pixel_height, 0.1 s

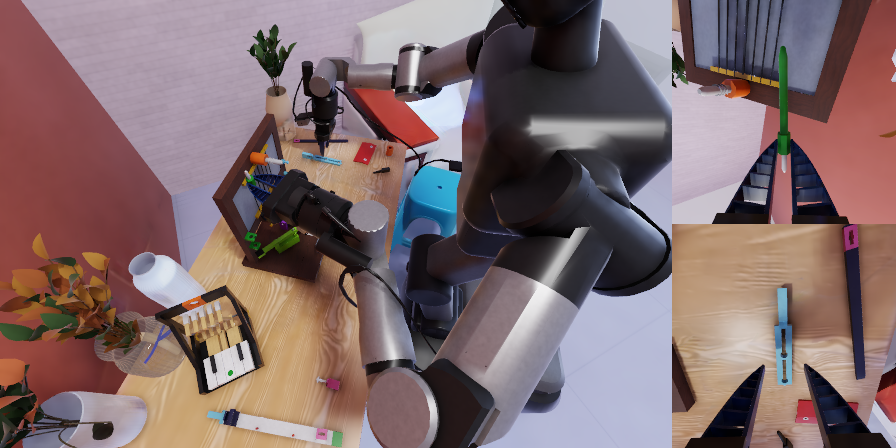R -46 734 852, -6 100 1, 27 0 96, 50. L -178 437 408, -84 8 54, -52 21 -83, 15. Camera 796, -1 83 56, 100 1 0

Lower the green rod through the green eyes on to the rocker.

R326149063500500500499 L242192334489483499485
